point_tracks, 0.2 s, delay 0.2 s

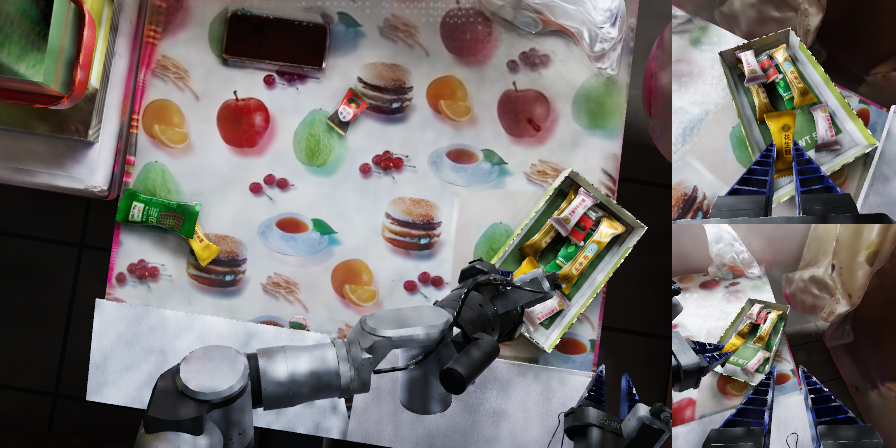R 383 209 932, 29 -73 62, 94 35 -2, 33. L 276 89 1040, 63 -28 73, 45 89 -4, 22. Camera 1084, 0 -4 -100
0: (610.5, 457.7, 0.858)
1: (595.8, 368.6, 0.932)
2: (631.8, 382.3, 0.931)
10: (478.2, 310.7, 0.952)
11: (521.2, 293.7, 1.039)
12: (508.8, 269.5, 1.041)

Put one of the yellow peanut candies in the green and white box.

0: (610.5, 457.7, 0.858)
1: (595.7, 368.7, 0.932)
2: (631.9, 382.3, 0.931)
10: (477.4, 309.6, 0.956)
11: (522.5, 297.2, 1.043)
12: (505.5, 264.1, 1.045)
